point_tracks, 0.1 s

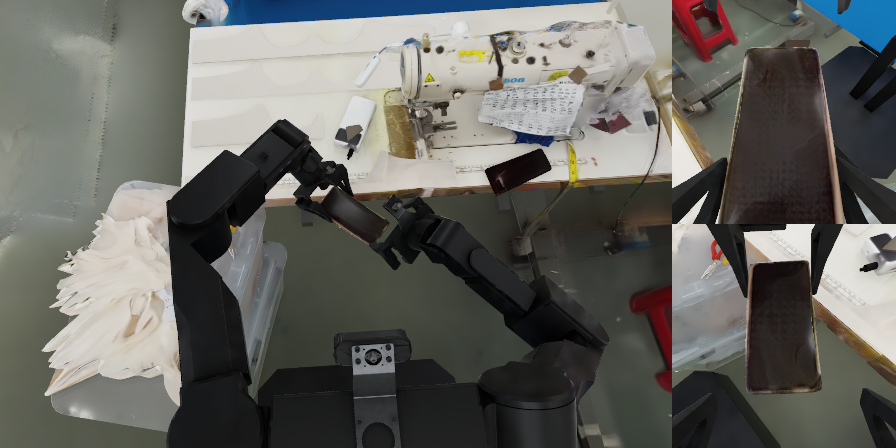R 110 11 1068, -55 -13 83, 60 -75 29, 99. L 6 -41 1134, 63 66 42, -59 75 -29, 75. Camera 1108, -2 -37 -93
0: (427.9, 237.5, 0.969)
1: (371.8, 250.6, 1.051)
2: (403.9, 208.3, 1.085)
10: (303.8, 168.0, 1.083)
11: (326.0, 221.6, 1.120)
12: (351.1, 190.1, 1.148)

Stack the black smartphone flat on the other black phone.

0: (425.1, 237.2, 0.975)
1: (369.2, 250.4, 1.057)
2: (401.6, 208.1, 1.091)
10: (303.8, 168.0, 1.083)
11: (328.4, 218.6, 1.122)
12: (348.8, 193.0, 1.145)
